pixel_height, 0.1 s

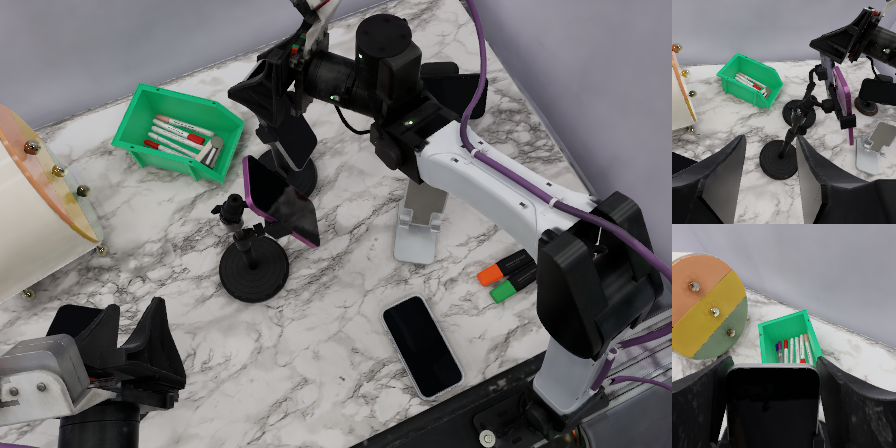R -102 584 416, -92 5 40, 40 26 88, 70. L -181 488 90, -11 10 99, 97 -19 13, 41. Camera 853, 1 94 34, 100 -1 0

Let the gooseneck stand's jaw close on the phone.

R260056289506522506460 L129335341493504493501
